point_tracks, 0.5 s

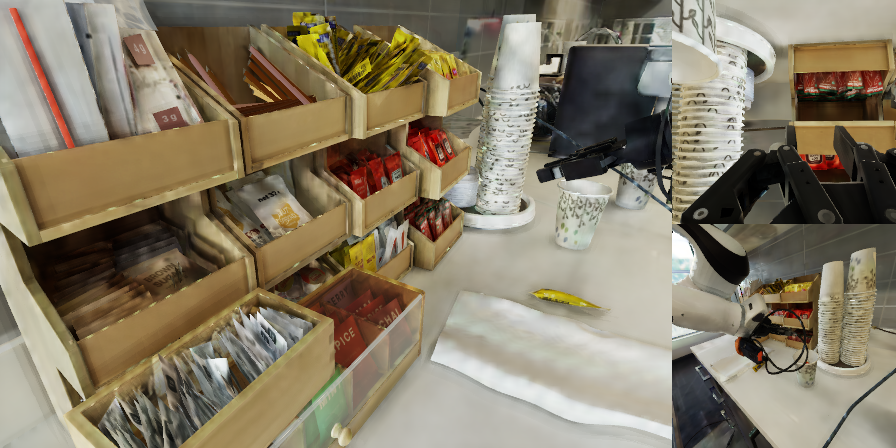R 347 -86 667, -67 19 72, -64 34 -69, 38. Camera 375, -2 -91 -42
0: (637.2, 147.1, 0.581)
1: (554.0, 166.7, 0.687)
2: (543.8, 175.9, 0.647)

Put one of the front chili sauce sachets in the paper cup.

0: (567.4, 176.0, 0.573)
1: (491.4, 194.8, 0.675)
2: (481.2, 208.5, 0.632)
